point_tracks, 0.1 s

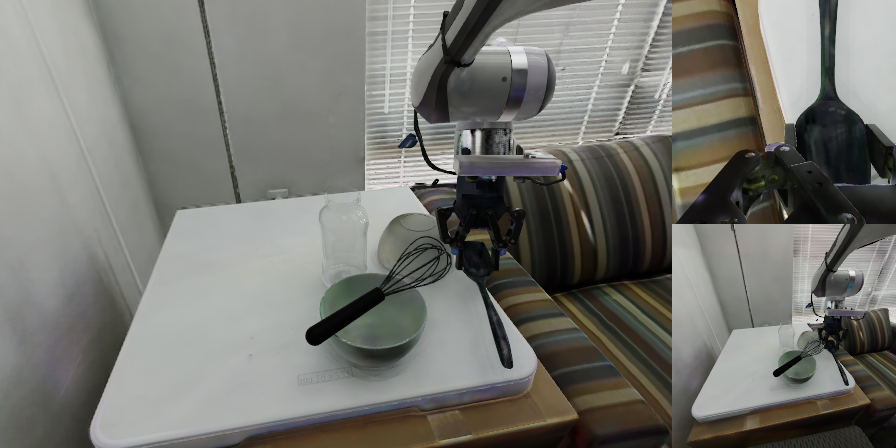R 233 67 639, 0 99 12, -100 -1 9, 54. Camera 448, -4 -86 -51
0: (479.9, 192.1, 0.626)
1: (499.6, 265.2, 0.636)
2: (453.9, 264.2, 0.643)

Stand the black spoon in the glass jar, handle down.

0: (481.7, 187.0, 0.619)
1: (489.2, 260.6, 0.631)
2: (467.9, 260.2, 0.634)
